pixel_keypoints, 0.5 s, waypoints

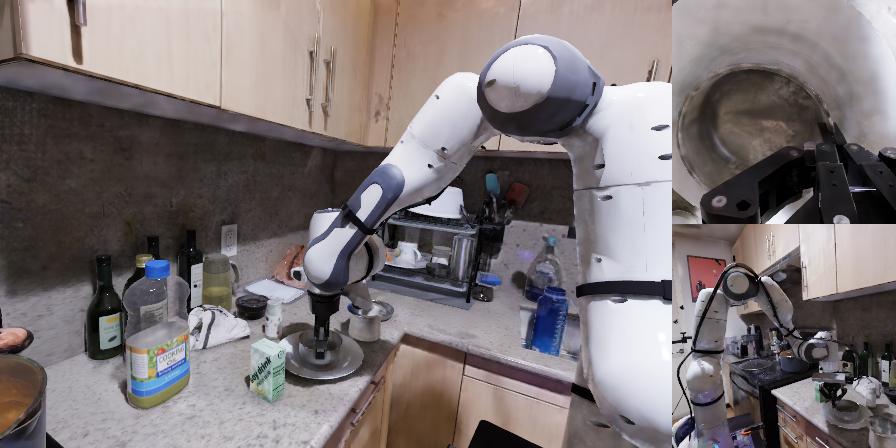R -38 306 772, -7 97 23, 2 23 -97, 4. Camera 470, 7 -99 -16

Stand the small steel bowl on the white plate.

R487627502484687519484707483
